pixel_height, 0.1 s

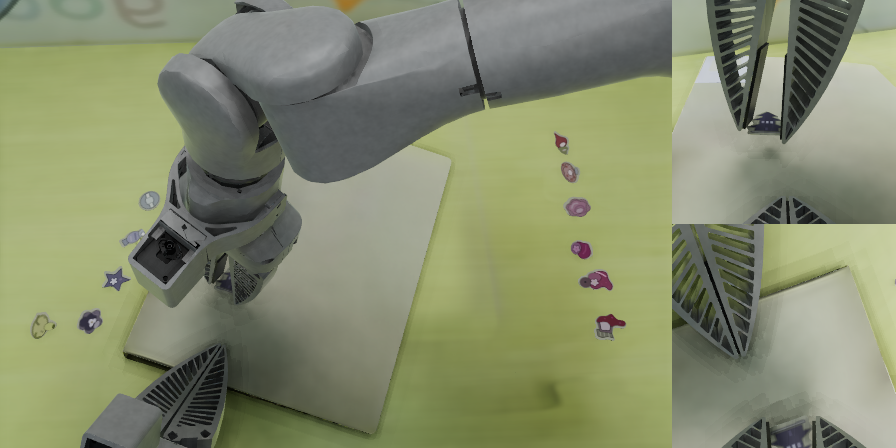R -100 758 388, -12 99 9, -79 -15 59, 24. L -112 790 322, 32 42 85, 94 0 -35, 0. Camera 817, 0 86 51, 100 0 0

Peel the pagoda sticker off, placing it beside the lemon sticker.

R192271058504499504496 L216361028
